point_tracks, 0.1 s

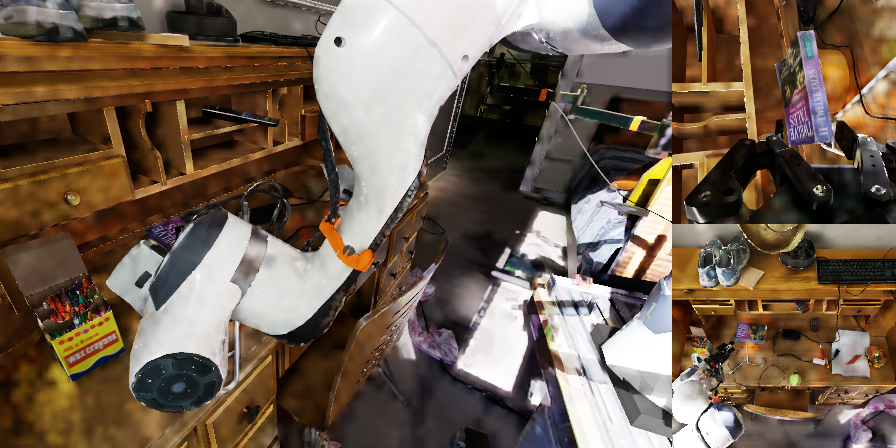R -251 45 583, -35 -28 89, 1 95 30, 52. Camera 445, 7 -87 -48
0: (190.3, 279.0, 0.476)
1: (190.0, 230.4, 0.572)
2: (195.5, 268.5, 0.594)

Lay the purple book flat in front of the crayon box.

0: (186.2, 285.1, 0.480)
1: (186.1, 232.6, 0.574)
2: (192.3, 273.3, 0.599)
